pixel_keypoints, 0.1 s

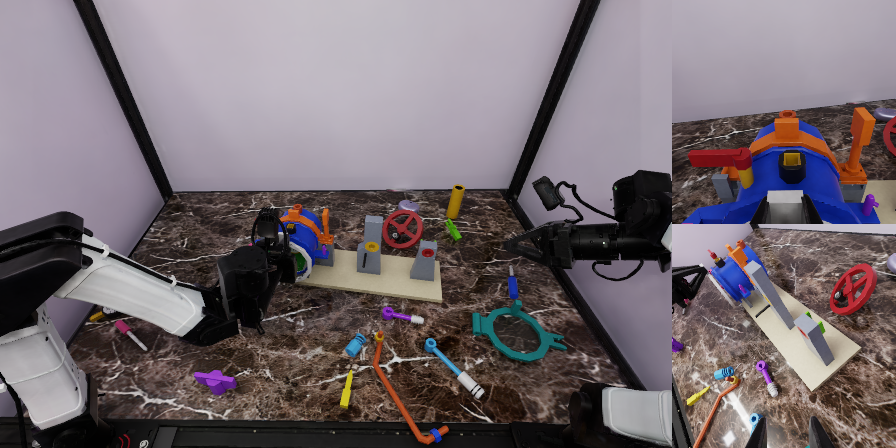R 320 36 592, -74 7 67, 66 -14 74, 24. L -113 32 688, 16 -57 81, 99 10 -12, 20. Camera 634, -2 -76 -65

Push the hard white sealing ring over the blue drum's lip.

R760527500673534496679526503 L427582499451523500442521497
